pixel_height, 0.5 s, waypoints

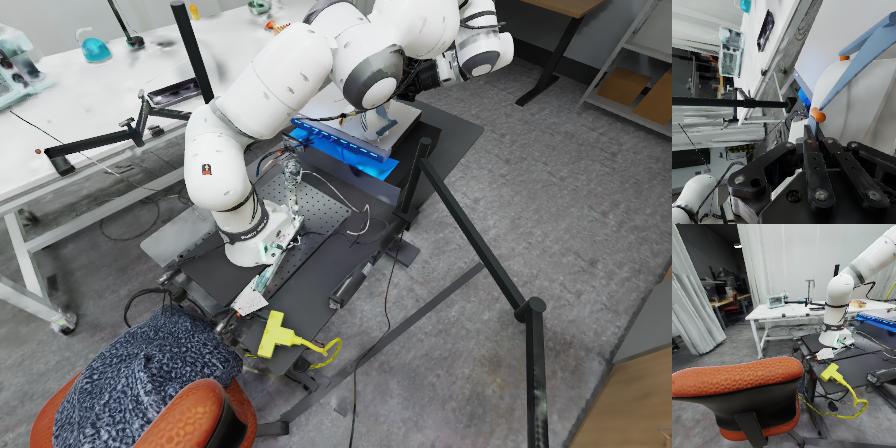R 148 536 904, -88 45 15, 46 88 11, 5. Camera 810, 0 80 60, 100 -1 0

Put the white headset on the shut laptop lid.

R387086256503533506496
